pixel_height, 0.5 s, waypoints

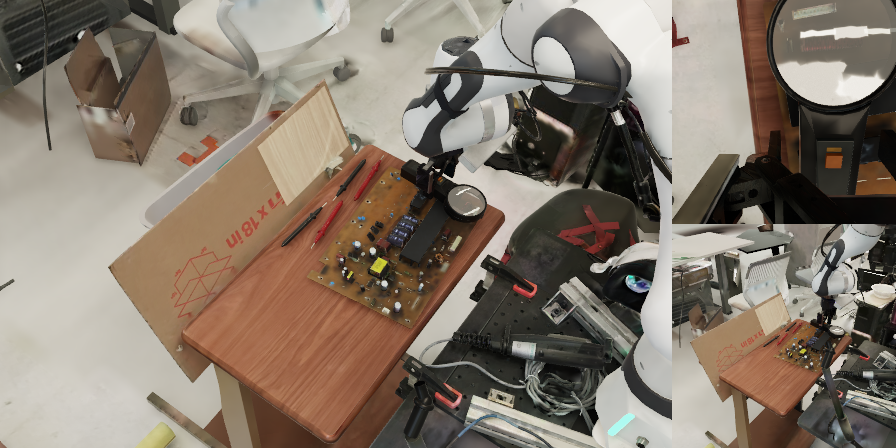R 208 1115 997, 0 100 0, -64 0 -77, 71. Camera 1165, 0 78 63, 100 0 0

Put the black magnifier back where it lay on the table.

R439184050500500500459
